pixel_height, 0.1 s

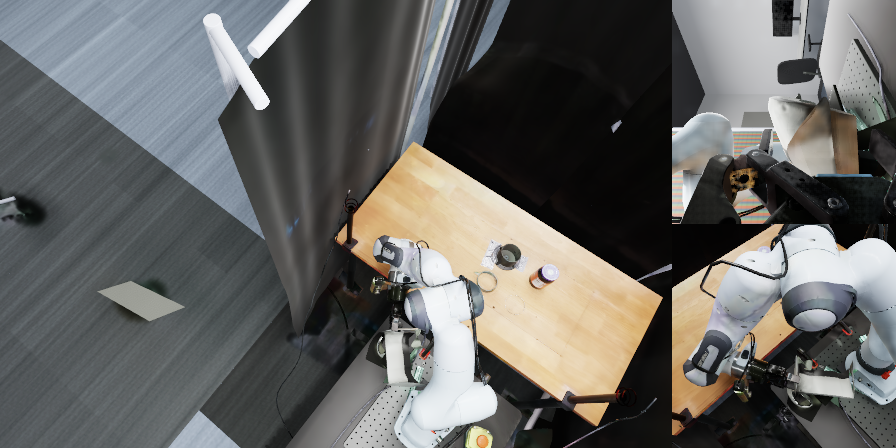R 201 1708 278, -19 1 -98, 0 100 1, 85. Camera 1870, 0 93 38, 100 0 0

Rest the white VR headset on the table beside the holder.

R393333162500500500499
